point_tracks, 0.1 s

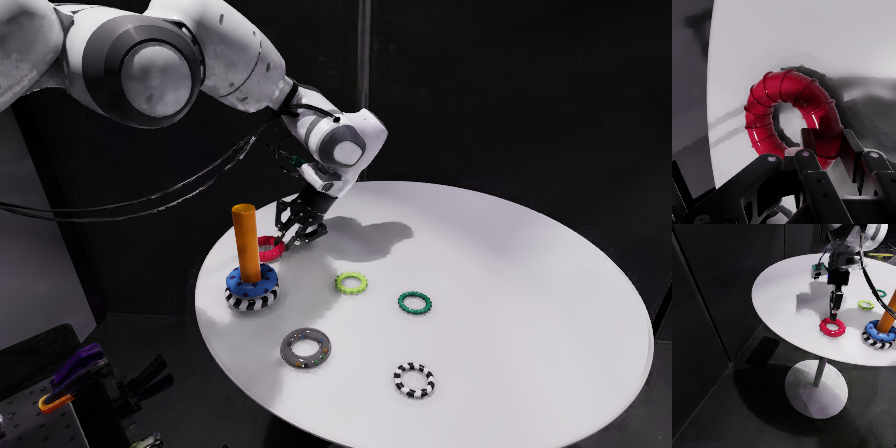R -121 44 895, -59 75 30, 79 47 39, 26. Camera 491, -1 -88 -48
0: (313.1, 203.0, 0.859)
1: (274.7, 238.5, 0.887)
2: (291.5, 247.5, 0.904)

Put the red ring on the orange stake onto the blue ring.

0: (312.1, 194.3, 0.840)
1: (275.2, 232.1, 0.870)
2: (287.9, 239.0, 0.883)
